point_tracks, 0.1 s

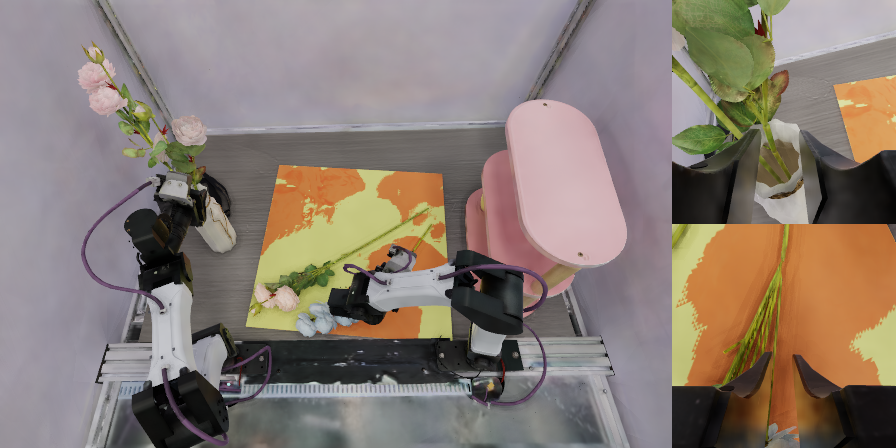R 143 158 942, 42 -30 86, 87 41 -28, 17. L -324 -76 844, 12 -83 55, 98 19 8, 30. Camera 955, -3 -49 -87
0: (376.4, 309.0, 0.839)
1: (385.2, 282.5, 0.947)
2: (398.4, 289.2, 0.937)
10: (176.2, 235.0, 0.779)
11: (205.9, 192.9, 0.846)
12: (183.8, 188.5, 0.842)

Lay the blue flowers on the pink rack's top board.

0: (374.8, 309.0, 0.850)
1: (383.3, 282.9, 0.958)
2: (396.2, 289.6, 0.948)
10: (176.3, 235.0, 0.779)
11: (205.9, 192.9, 0.846)
12: (183.7, 188.5, 0.843)
